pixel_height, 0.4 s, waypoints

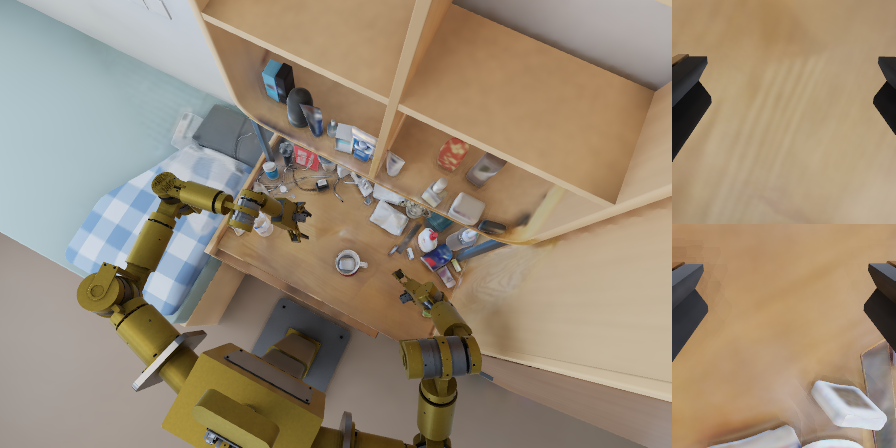R 249 1440 82, -15 95 28, -58 -31 76, 66. L -92 1368 275, 34 94 -3, -11 0 -99, 68. Camera 1500, 1 98 20, 100 -1 0

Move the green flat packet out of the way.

R419298072472446486500 L307227132500500500502
